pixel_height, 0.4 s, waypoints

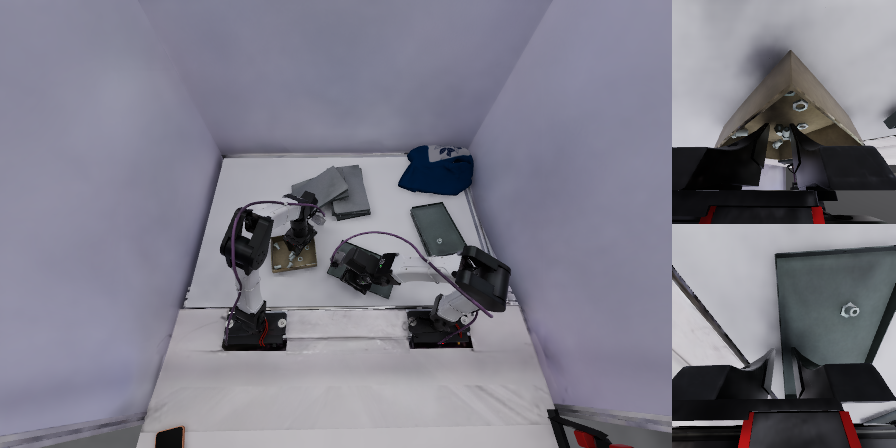R 74 946 298, -40 90 18, 42 0 91, 28. L -157 951 433, -4 100 -6, 80 0 -60, 34. Camera 969, 0 87 50, 100 0 0

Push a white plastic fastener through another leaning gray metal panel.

R357284023500500500484 L295250019500500500499
